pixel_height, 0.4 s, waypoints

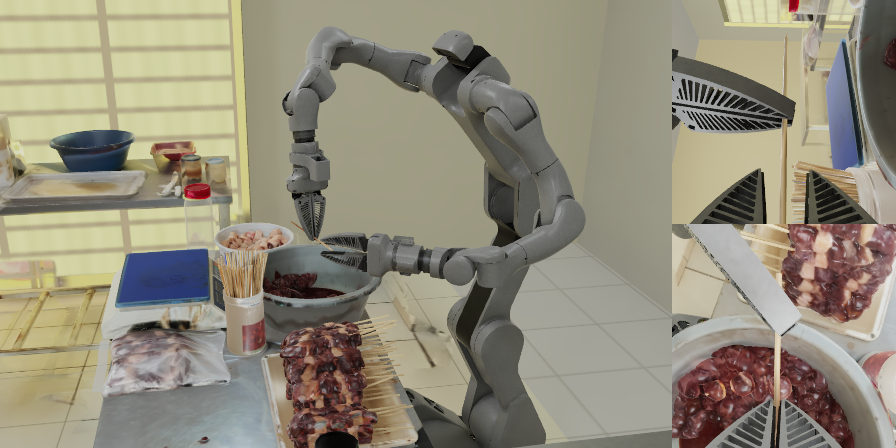R -59 633 1650, 8 98 -16, -88 -1 -47, 2. L -22 639 1584, -93 0 36, 0 100 0, 29. Camera 905, 0 34 94, 100 0 0

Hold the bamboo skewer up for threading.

R313235272500500500498 L327246268500500500471
